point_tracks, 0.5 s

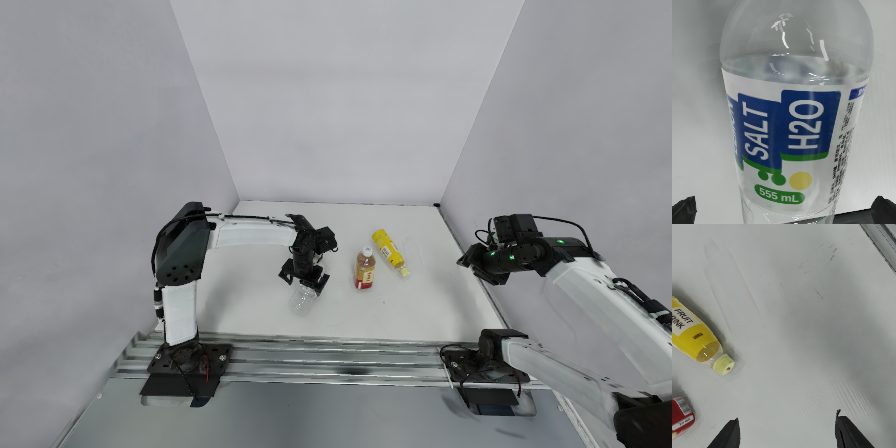R 399 129 617, -5 32 95, 80 59 -15, 52. L -104 205 677, -7 77 63, 92 29 -26, 102. Camera 676, 1 -75 -66
0: (501.5, 261.3, 0.503)
1: (458.2, 259.7, 0.622)
2: (479.8, 274.6, 0.611)
10: (303.3, 262.3, 0.601)
11: (321.3, 293.2, 0.661)
12: (288.5, 279.7, 0.692)

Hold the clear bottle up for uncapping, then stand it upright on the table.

0: (501.5, 261.3, 0.503)
1: (458.3, 259.7, 0.622)
2: (479.7, 274.5, 0.611)
10: (305.3, 270.9, 0.628)
11: (322.1, 298.1, 0.691)
12: (293.8, 286.5, 0.721)
